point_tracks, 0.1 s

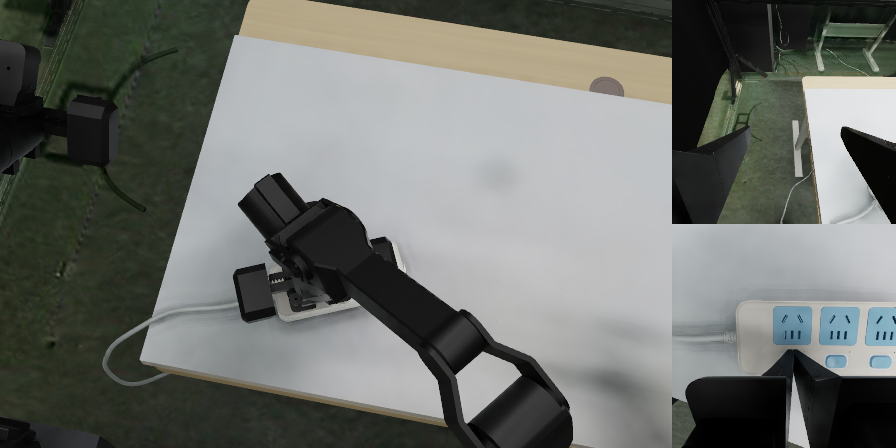R -25 82 1069, -5 24 97, 97 -21 10, 0. L -291 -130 897, 16 -43 89, 98 18 -9, 86. Camera 1050, 0 -41 -91
0: (318.4, 272.8, 0.952)
1: (307.7, 292.4, 1.068)
2: (323.5, 288.8, 1.070)
10: (-4.6, 137.8, 0.791)
11: (103.7, 106.9, 0.892)
12: (6.6, 90.0, 0.902)

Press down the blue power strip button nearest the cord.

0: (318.3, 273.1, 0.955)
1: (308.5, 294.2, 1.070)
2: (324.3, 290.5, 1.072)
10: (-4.5, 137.8, 0.790)
11: (103.9, 107.0, 0.892)
12: (6.8, 89.9, 0.902)
